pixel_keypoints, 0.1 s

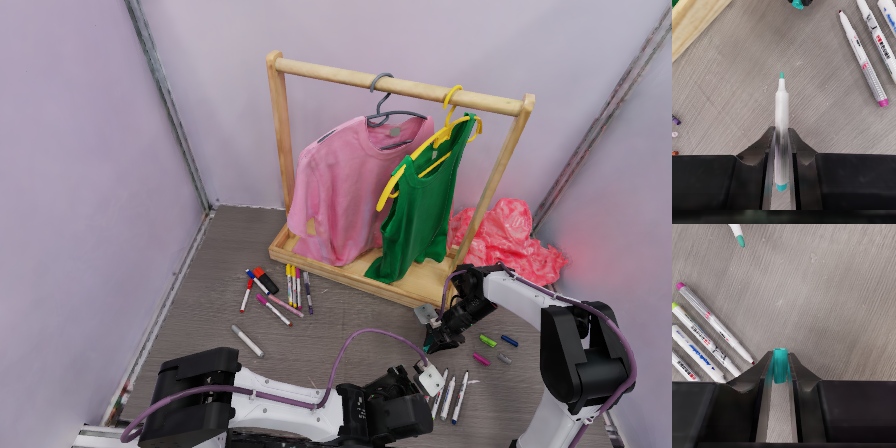R 227 303 824, -68 66 32, -32 -66 68, 12. L 111 347 737, 42 -9 90, 58 79 -19, 12. Camera 864, 1 -69 -73

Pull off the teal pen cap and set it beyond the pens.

R648647491603678514600667504 L543786511561746513555735511
